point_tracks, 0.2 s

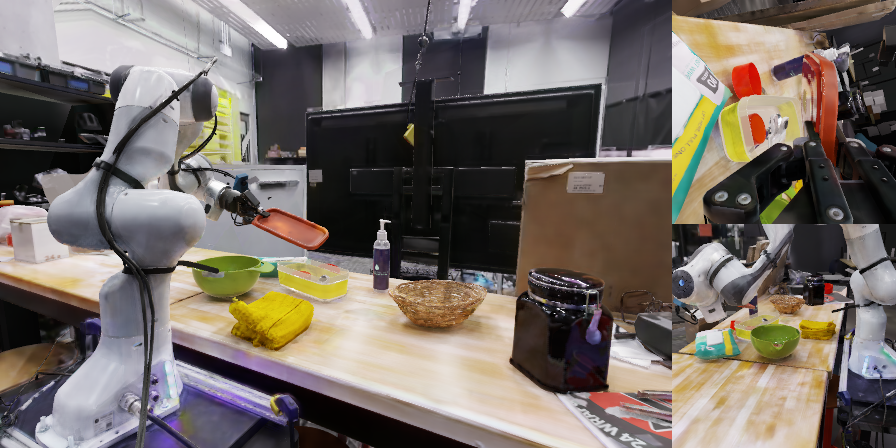R -230 -24 1143, 88 38 -28, 15 -79 -60, 14. Camera 340, 0 -99 -14
0: (236.2, 203.1, 1.177)
1: (265.3, 220.7, 1.153)
2: (265.7, 212.4, 1.133)

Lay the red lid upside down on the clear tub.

0: (243.9, 201.3, 1.178)
1: (269.2, 217.6, 1.129)
2: (269.7, 212.1, 1.119)
